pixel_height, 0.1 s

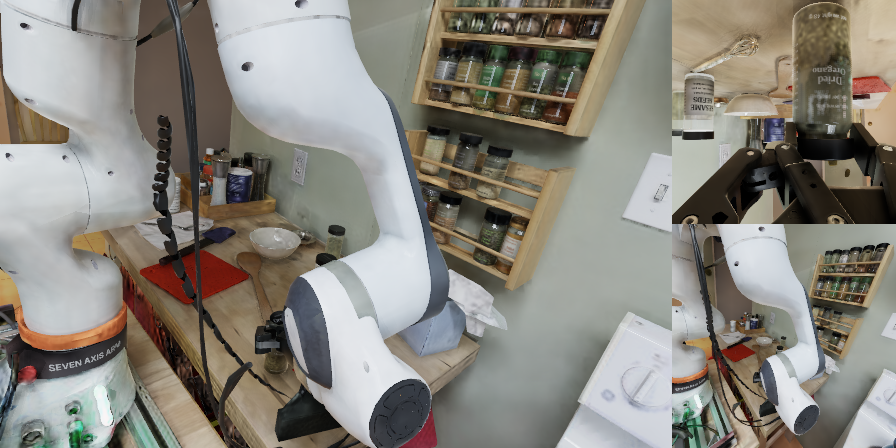R -20 412 539, -37 41 83, -92 -2 -39, 44. Camera 510, 6 36 93, 99 -17 0

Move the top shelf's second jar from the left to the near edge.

R285332095500497499460
